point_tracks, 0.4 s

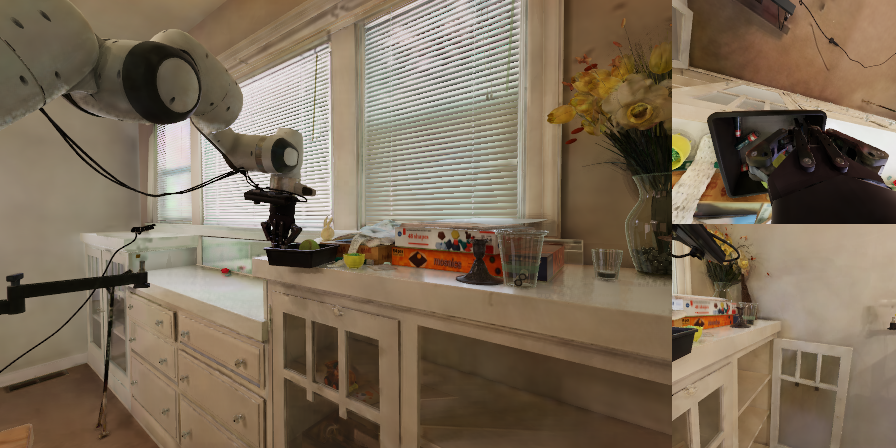R -166 83 951, -11 99 10, -89 -14 43, 13. Camera 152, -1 -100 -4
0: (282.5, 211.5, 0.938)
1: (283.5, 253.6, 0.944)
2: (274.1, 251.5, 0.958)

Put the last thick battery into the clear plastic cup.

0: (292.6, 187.6, 0.913)
1: (293.8, 230.6, 0.922)
2: (287.5, 230.0, 0.928)
